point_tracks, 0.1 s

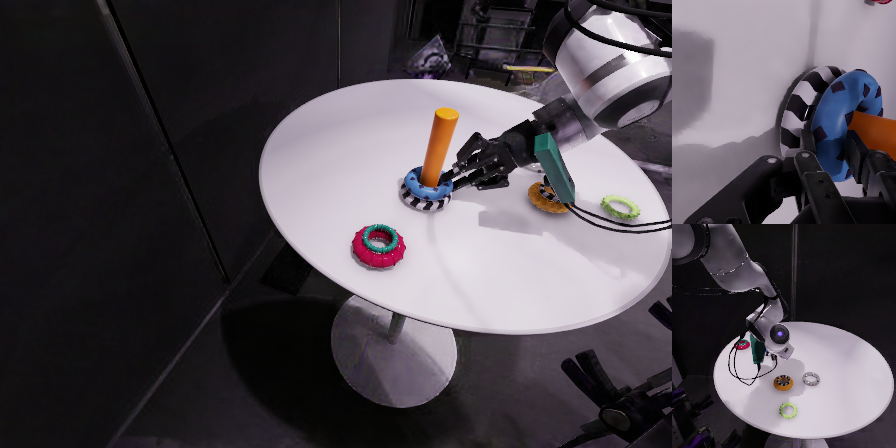R 234 -87 656, -74 40 53, -66 -56 -50, 28. Camera 464, 1 -69 -73
0: (513.4, 149.8, 0.592)
1: (457.7, 188.4, 0.668)
2: (446.1, 173.5, 0.644)

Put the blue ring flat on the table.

0: (522.4, 138.4, 0.571)
1: (461.6, 176.8, 0.642)
2: (454.2, 166.9, 0.627)
